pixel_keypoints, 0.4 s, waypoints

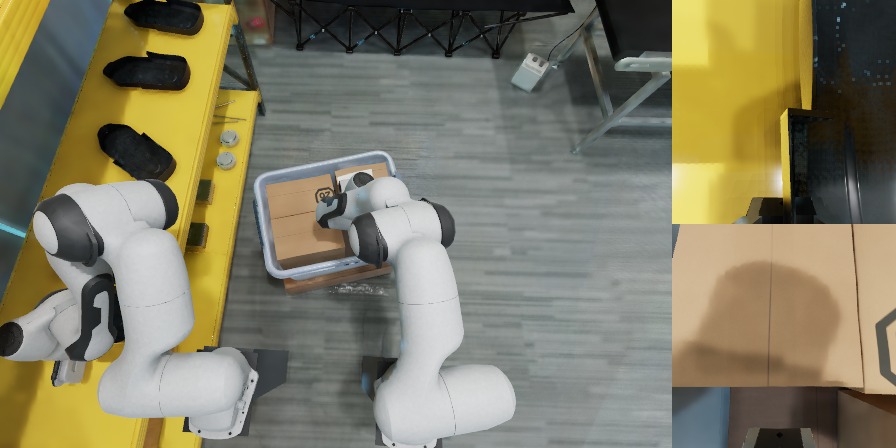R 36 -30 1365, -17 36 92, -21 -92 32, 0. L -681 334 1025, 0 34 94, 1 -94 34, 4. Camera 1120, 0 -33 -94

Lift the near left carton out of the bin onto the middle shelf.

R516468499510492499509484499 L230675505262664509258691501
